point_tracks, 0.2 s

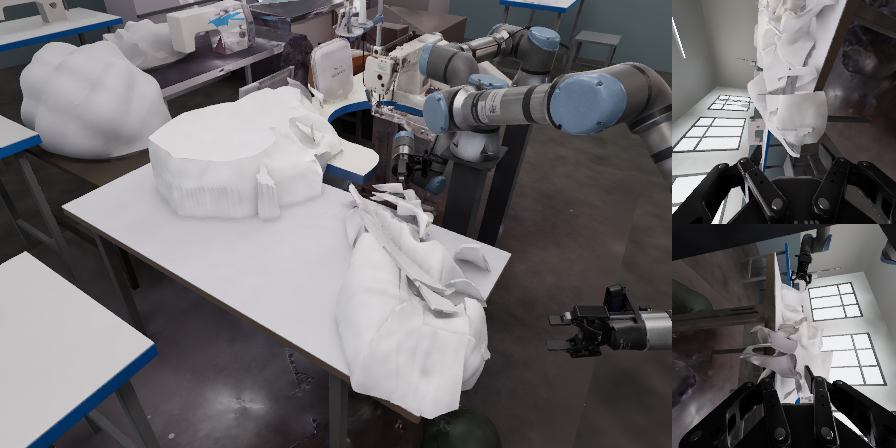R 214 -105 1483, -14 69 -71, -9 -73 -68, 46. L 442 229 945, -96 10 27, 25 73 63, 88. Camera 810, 1 -80 -61
0: (402.6, 170.0, 1.569)
1: (401.3, 199.8, 1.506)
2: (401.4, 184.1, 1.461)
10: (612.0, 331.3, 0.913)
11: (546.5, 347.9, 0.979)
12: (548.7, 318.1, 0.911)

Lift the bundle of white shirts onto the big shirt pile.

0: (402.6, 170.0, 1.569)
1: (401.3, 195.3, 1.493)
2: (401.3, 188.7, 1.474)
10: (606.9, 340.9, 0.932)
11: (542.0, 355.3, 0.995)
12: (546.2, 325.5, 0.928)
